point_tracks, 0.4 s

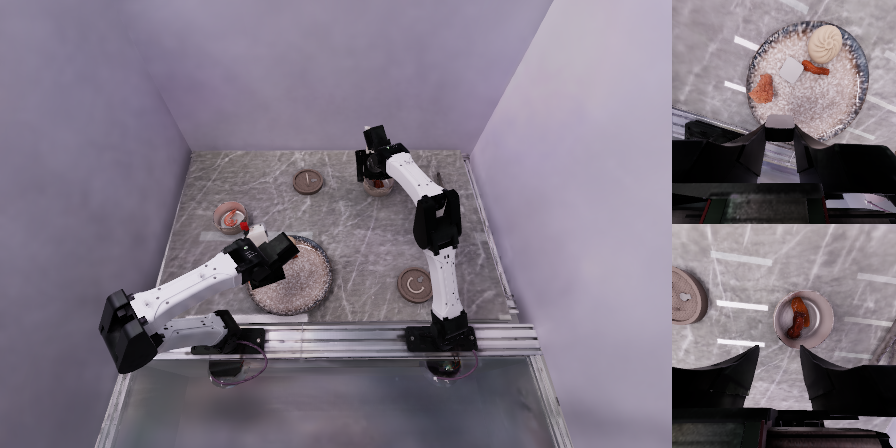R 123 -165 1096, -8 -6 99, 99 -11 7, 64. L -192 148 882, -18 7 98, 93 -30 20, 39. Camera 954, 2 -52 -86
0: (378.3, 173.8, 0.977)
1: (359.2, 178.2, 1.093)
2: (382.7, 176.0, 1.099)
10: (266.8, 280.9, 0.764)
11: (278.4, 272.8, 0.888)
12: (257.9, 279.8, 0.876)

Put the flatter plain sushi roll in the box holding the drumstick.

0: (370.4, 180.0, 0.945)
1: (347.8, 185.9, 1.054)
2: (370.6, 179.8, 1.070)
10: (256.5, 270.4, 0.756)
11: (270.3, 265.3, 0.879)
12: (251.3, 269.7, 0.870)
